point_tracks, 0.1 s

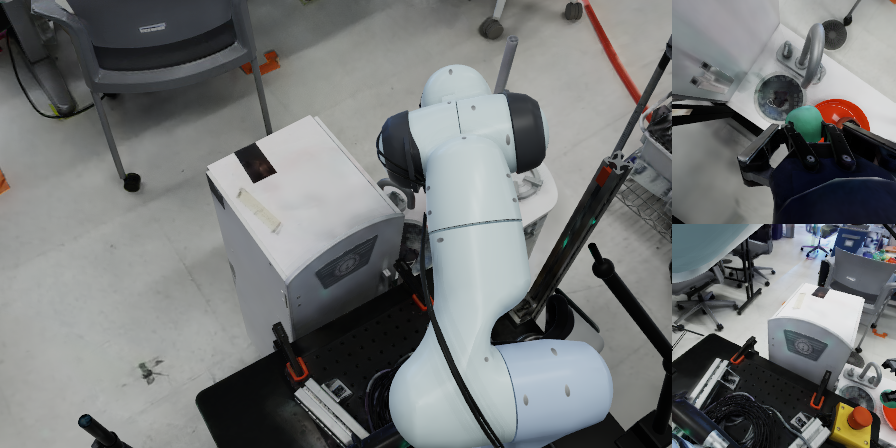R 242 -36 1580, -28 41 87, 35 -80 49, 41. Camera 1068, 0 -55 -84
0: (466.8, 183.8, 1.475)
1: (439.4, 218.9, 1.565)
2: (447.0, 197.5, 1.595)

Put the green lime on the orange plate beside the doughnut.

0: (471.8, 179.1, 1.484)
1: (446.7, 212.2, 1.580)
2: (460.4, 194.0, 1.605)
